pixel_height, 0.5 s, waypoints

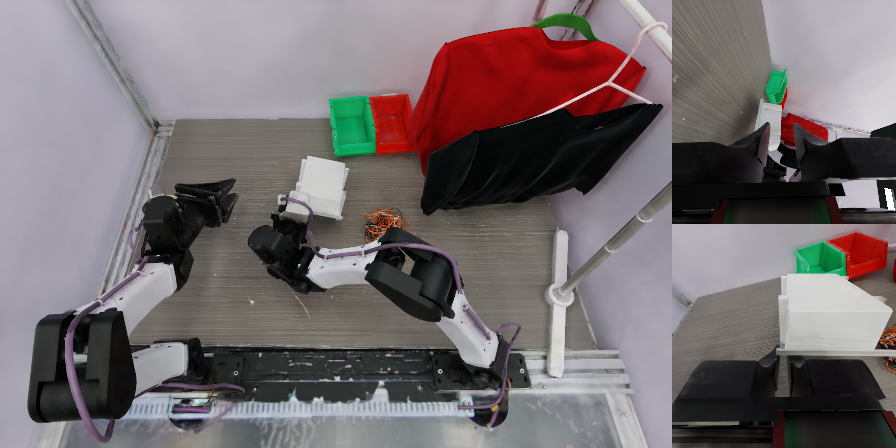R -111 761 470, 8 15 99, 98 17 -11, 10. L -249 684 480, 22 26 94, 4 -96 26, 36. Camera 854, -1 87 49, 100 1 0

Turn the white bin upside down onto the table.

R301229028500502479496 L221183189504493501501
